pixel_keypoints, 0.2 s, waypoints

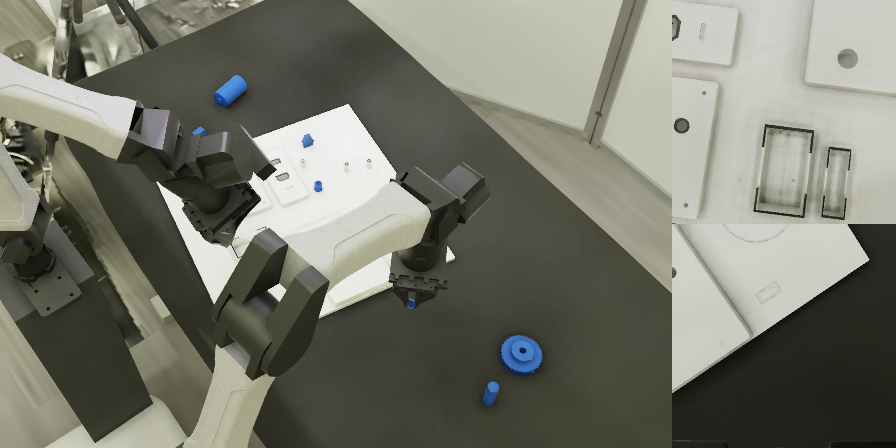R 108 112 1161, 0 36 93, 99 12 -5, 9. L -178 18 1238, 37 33 87, 55 68 -49, 29. Camera 1098, 0 -58 -81

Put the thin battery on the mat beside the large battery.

R589574494574618492588619493 L352497476401553479386522478
